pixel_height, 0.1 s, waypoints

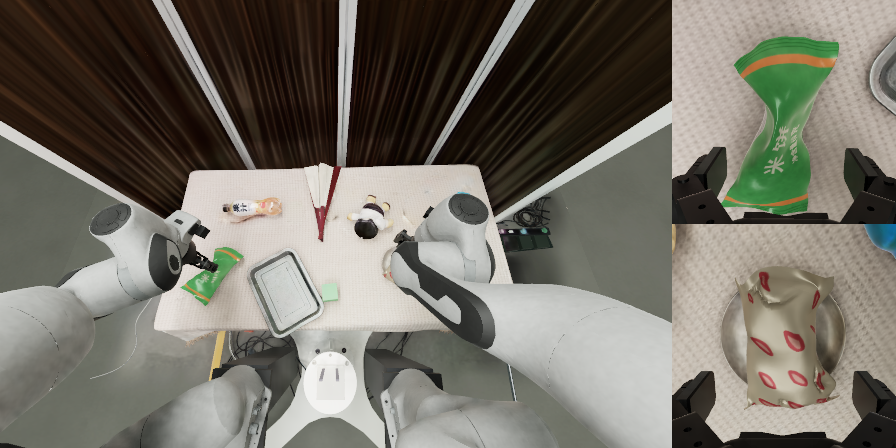R 236 722 196, 0 100 1, 82 1 -57, 85. L -390 729 177, 0 100 0, 91 0 -42, 74. Camera 861, 1 92 38, 100 -1 0

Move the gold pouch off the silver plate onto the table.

R413255134500500500500 L203262133500500501501
